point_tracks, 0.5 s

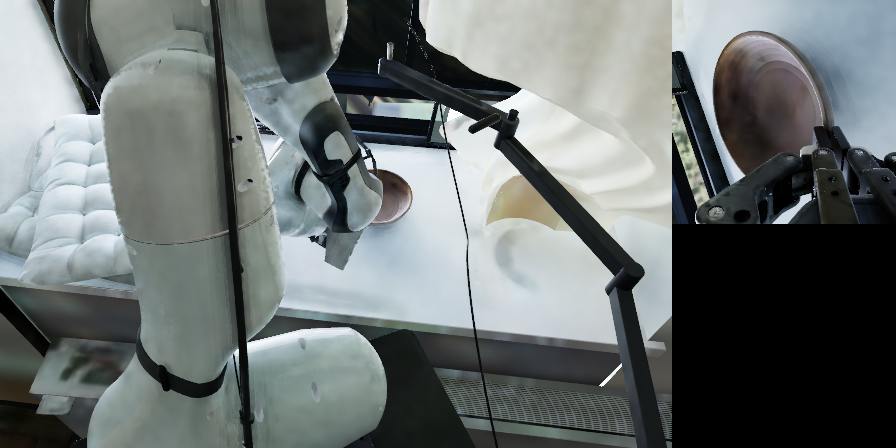R 34 -13 1043, 46 4 88, -44 88 19, 7. Camera 849, 0 -64 -77
0: (323.7, 214.2, 0.937)
1: (355.7, 211.8, 1.040)
2: (349.6, 223.7, 1.045)

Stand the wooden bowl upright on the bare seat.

0: (323.9, 220.3, 0.953)
1: (352.6, 219.5, 1.059)
2: (348.1, 228.1, 1.062)
